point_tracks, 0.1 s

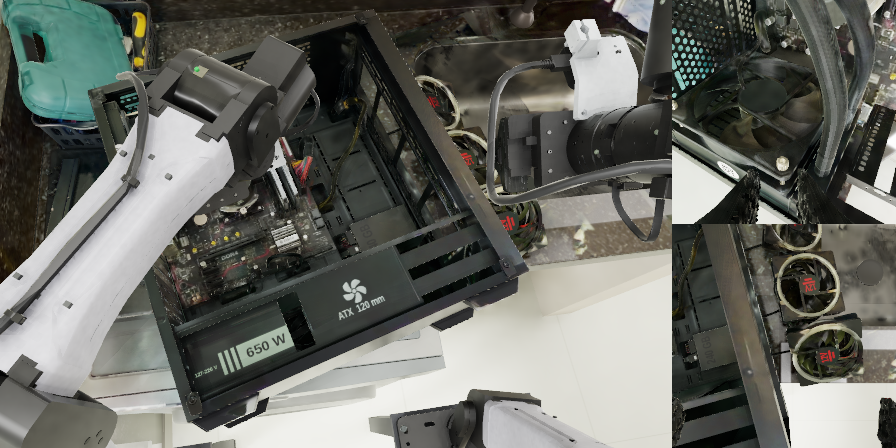R 212 -74 488, -12 -11 99, 99 -10 11, 94. L -183 -66 567, -55 0 84, 30 93 20, 21. Camera 725, 7 -38 -92
0: (625.1, 145.8, 0.369)
1: (488.4, 156.7, 0.482)
2: (592.7, 147.8, 0.494)
10: (217.0, 157.2, 0.467)
11: (189.9, 185.2, 0.572)
12: (177.2, 152.2, 0.563)

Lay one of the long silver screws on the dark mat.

0: (625.1, 145.9, 0.369)
1: (488.4, 156.7, 0.481)
2: (592.7, 147.8, 0.494)
10: (213.4, 158.6, 0.471)
11: (187.0, 186.6, 0.575)
12: (174.5, 154.0, 0.567)
